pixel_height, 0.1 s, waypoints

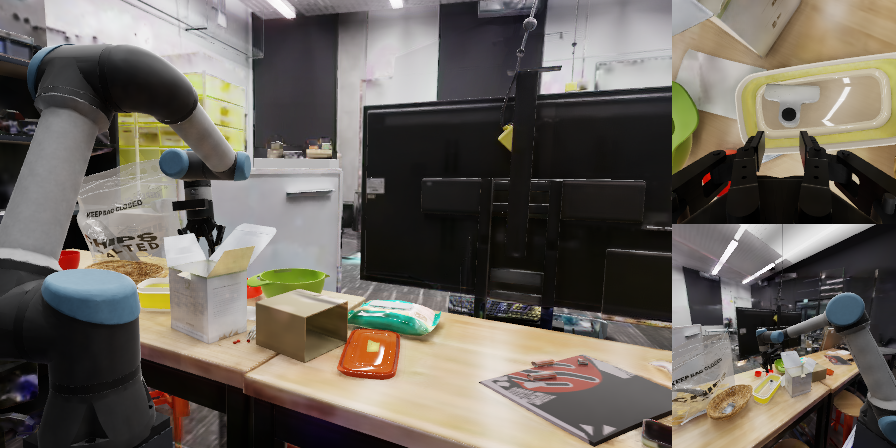R -371 255 1250, 11 98 -14, -99 12 6, 34. Camera 396, 0 12 99, 100 -2 0

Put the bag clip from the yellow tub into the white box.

R203260130499499500499
